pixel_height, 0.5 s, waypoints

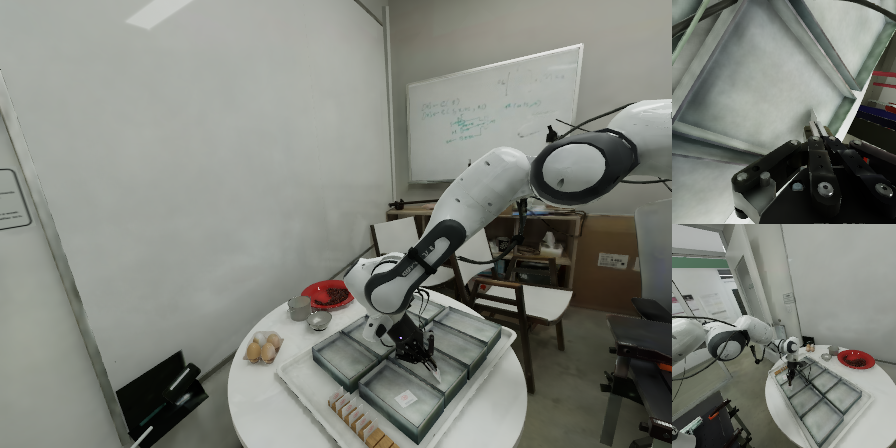R 208 564 605, 57 80 -19, 78 -60 -18, 1. Camera 628, -2 24 97, 100 9 0

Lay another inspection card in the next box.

R432362068504497496513
